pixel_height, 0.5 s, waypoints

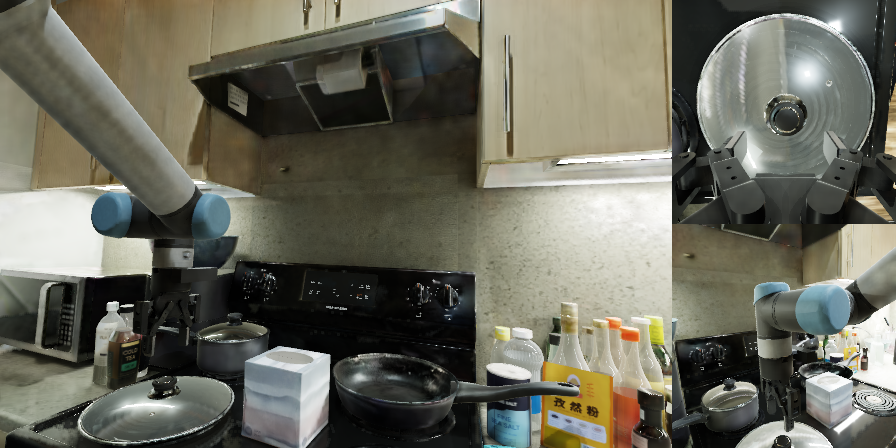R -334 199 673, 0 100 0, -41 0 -91, 69. Camera 320, 0 -8 100, 100 -3 0

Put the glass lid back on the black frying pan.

R164381051500500500501
